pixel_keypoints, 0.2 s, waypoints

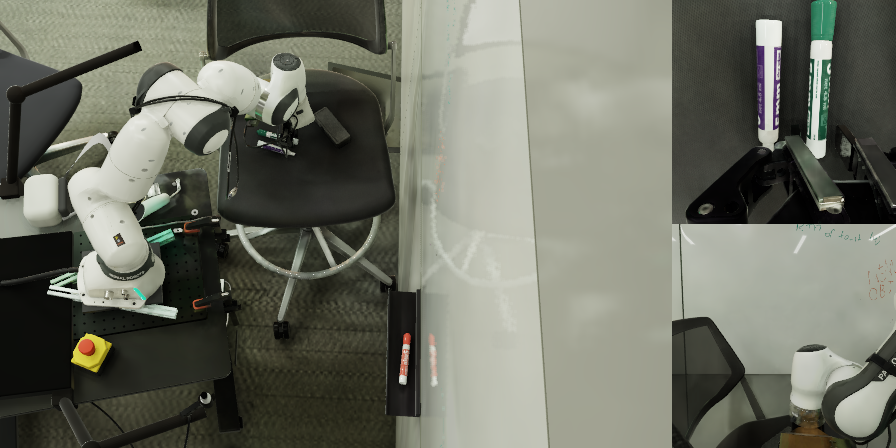R -125 -244 2338, -1 47 88, 29 -84 45, 31. Camera 1982, 0 -44 -90

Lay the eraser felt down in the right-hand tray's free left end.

R461315476456367476466338480
